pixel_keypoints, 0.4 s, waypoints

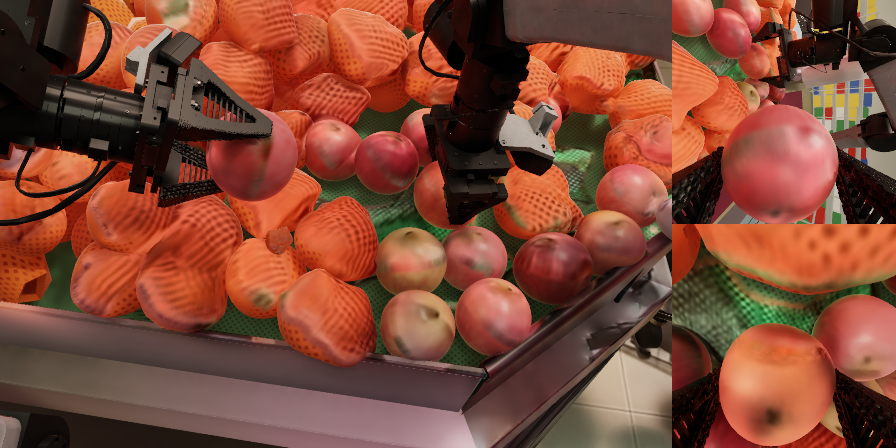R 139 -43 647, -7 61 79, 11 79 -60, 88. L -82 -62 472, 91 17 37, 41 -43 -81, 86. Camera 548, -3 -63 -78

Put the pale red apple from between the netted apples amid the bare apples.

R640330497603397500626502493 L263348500424349510395436491
